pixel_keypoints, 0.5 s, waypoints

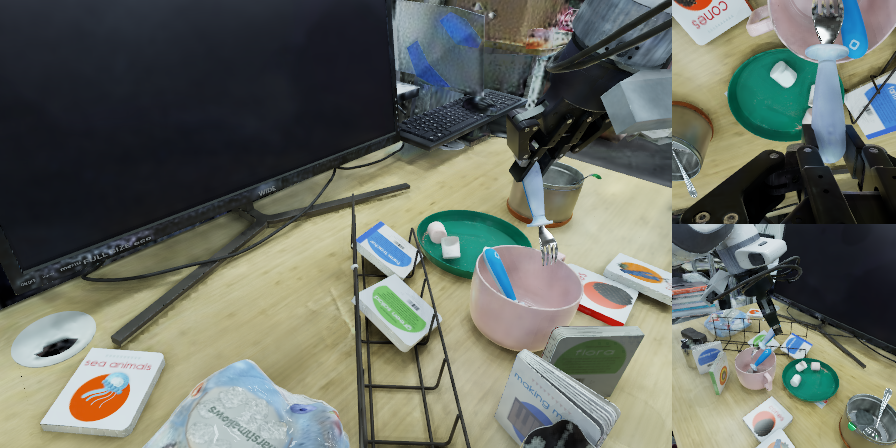R 236 -68 546, -14 60 78, -95 14 -28, 24. Camera 432, 3 -84 -54

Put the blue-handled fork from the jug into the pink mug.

R733399564689497548675500561
